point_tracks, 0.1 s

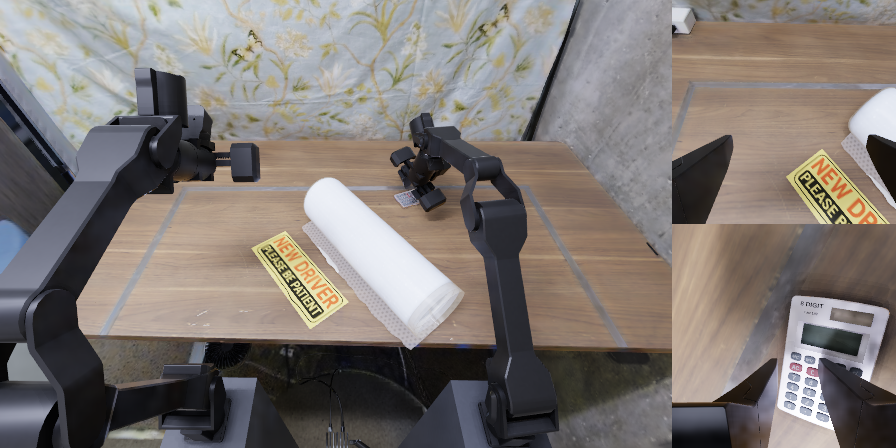R 213 -97 905, -4 35 94, 48 83 -29, 26. L -218 -105 584, 3 -11 99, 100 -1 -3, 86. Camera 623, -1 -68 -73
0: (422.4, 169.1, 0.793)
1: (405.8, 184.1, 0.912)
2: (414.5, 196.9, 0.898)
10: (186.7, 162.3, 0.464)
11: (247.1, 166.9, 0.582)
12: (190.7, 168.1, 0.585)

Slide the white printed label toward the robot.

0: (422.9, 173.3, 0.786)
1: (406.4, 188.6, 0.905)
2: (415.1, 201.3, 0.891)
10: (186.7, 162.2, 0.464)
11: (247.2, 166.9, 0.582)
12: (190.8, 168.0, 0.585)
